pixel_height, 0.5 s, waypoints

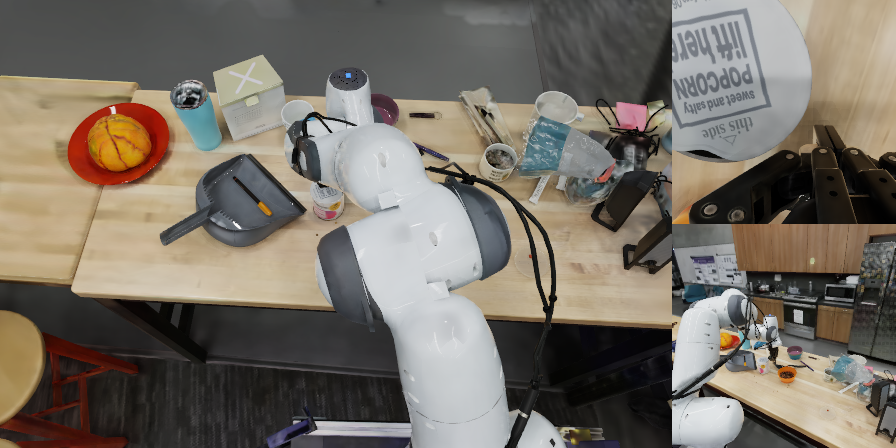R 12 988 622, -1 100 2, -13 -2 99, 4. Camera 1027, -1 90 45, 100 1 0

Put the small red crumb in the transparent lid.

R407221093499475499496
